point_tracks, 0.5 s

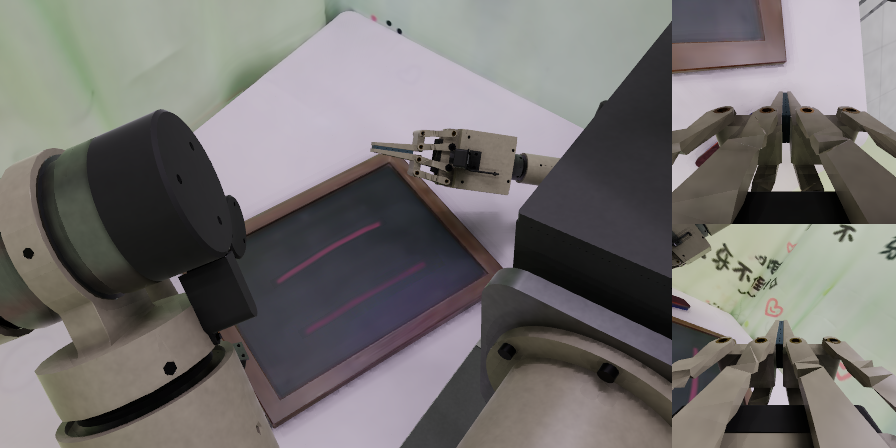R 64 -102 894, -97 -11 -19, 13 -99 -9, 0. L -129 236 806, 21 70 68, 42 57 -71, 0. Camera 861, 0 -57 -82
0: (466.0, 160.1, 0.917)
1: (381.9, 155.7, 0.895)
2: (384.0, 141.0, 0.893)
10: (195.9, 363.1, 0.724)
11: (233.1, 424.1, 0.799)
12: (228.1, 411.3, 0.813)

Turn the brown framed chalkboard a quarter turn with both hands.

0: (466.1, 160.3, 0.917)
1: (382.0, 156.0, 0.895)
2: (384.1, 141.2, 0.893)
10: (219.4, 363.0, 0.729)
11: (256.7, 422.9, 0.804)
12: (246.4, 414.1, 0.816)
